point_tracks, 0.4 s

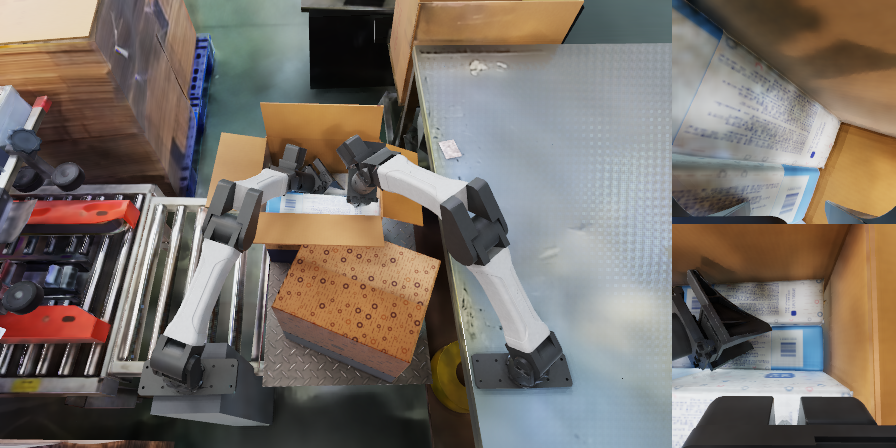R 54 -51 1071, -11 8 99, 99 9 10, 0. L -6 -83 1204, 60 4 80, 61 -66 -43, 71. Camera 1212, 0 -48 -88
0: (363.8, 198.8, 0.952)
1: (352.2, 204.7, 1.070)
2: (359.5, 205.4, 1.072)
10: (308.3, 192.7, 1.108)
11: (343.4, 186.1, 1.184)
12: (325.1, 206.8, 1.223)

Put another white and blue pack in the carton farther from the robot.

0: (363.0, 197.3, 0.948)
1: (351.0, 202.9, 1.066)
2: (358.3, 203.6, 1.068)
10: (306.6, 184.5, 1.075)
11: (340.6, 182.5, 1.158)
12: (322.9, 198.8, 1.190)
